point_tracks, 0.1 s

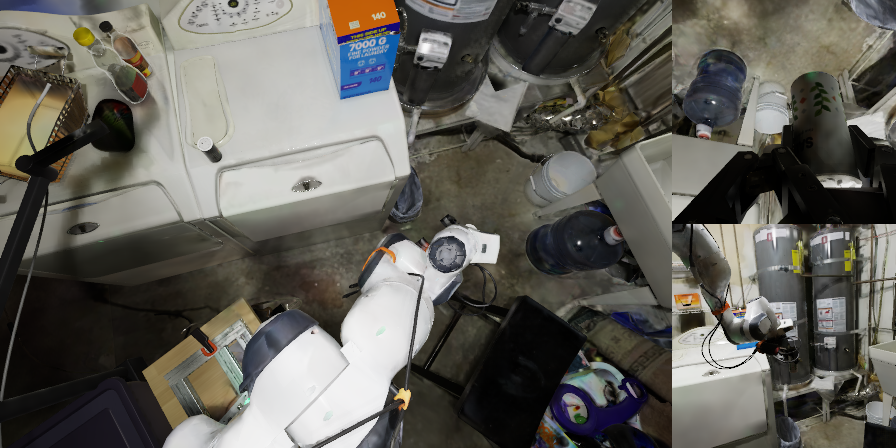R 354 30 956, 44 -7 90, -58 -78 22, 42. Camera 973, 0 -24 -97
0: (460.0, 239.9, 0.848)
1: (472.7, 243.8, 0.949)
2: (457.7, 226.0, 0.962)

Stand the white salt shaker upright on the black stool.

0: (481.9, 265.0, 0.856)
1: (491.9, 265.9, 0.956)
2: (481.0, 249.9, 0.967)
